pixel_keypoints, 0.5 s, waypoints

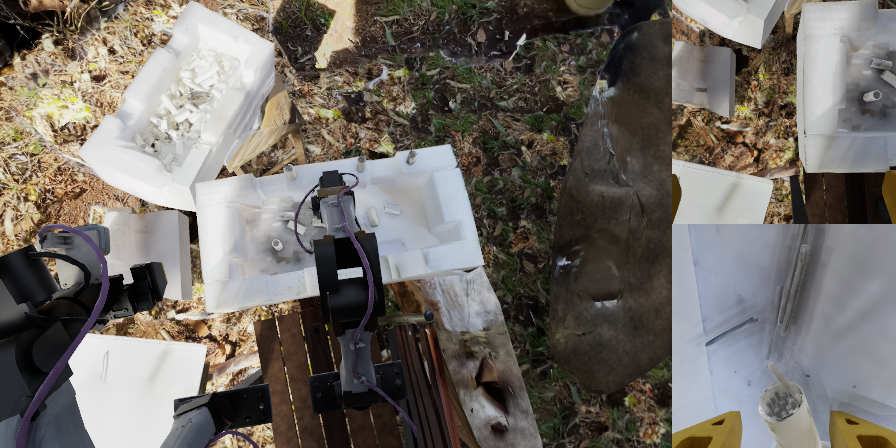R 48 48 968, 28 38 88, -33 -83 46, 38. L -335 82 586, -7 -25 97, 99 -16 3, 93. Camera 973, 0 -23 -97

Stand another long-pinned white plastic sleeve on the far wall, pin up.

R506502502521539505515515500 L241633500
